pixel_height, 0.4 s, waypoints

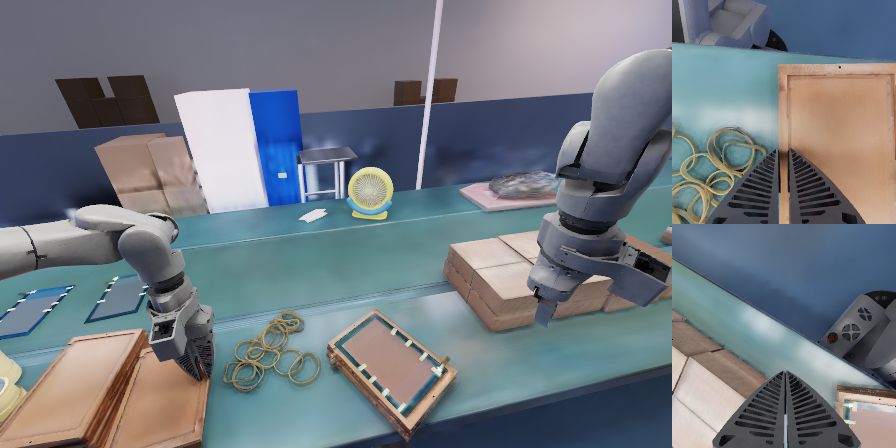R 369 426 350, 18 97 14, -74 22 -64, 0. L -318 571 355, 3 99 -10, -96 0 -27, 10. Base. Camera 632, -2 50 87, 100 4 0

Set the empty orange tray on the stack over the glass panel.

R543321205501499501500 L223363082499499500490 B500501500
